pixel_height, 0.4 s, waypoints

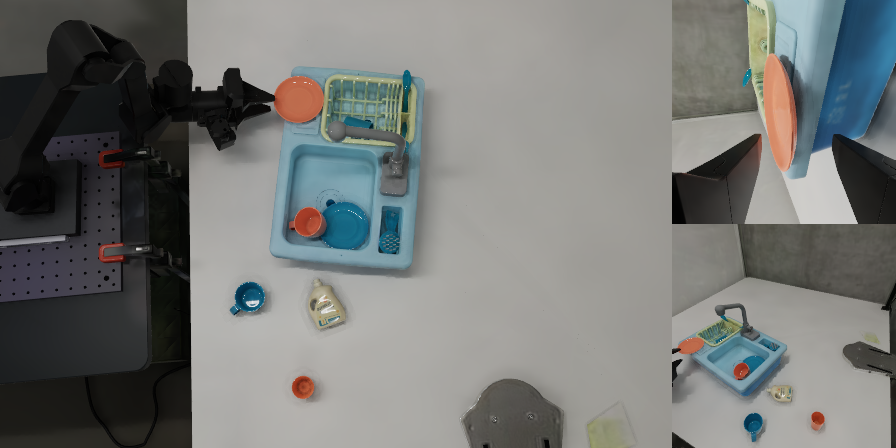R -141 1094 507, 94 28 17, -28 96 -3, 43. Camera 1207, -1 97 24, 100 1 0

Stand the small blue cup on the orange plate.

R257093167476500548499
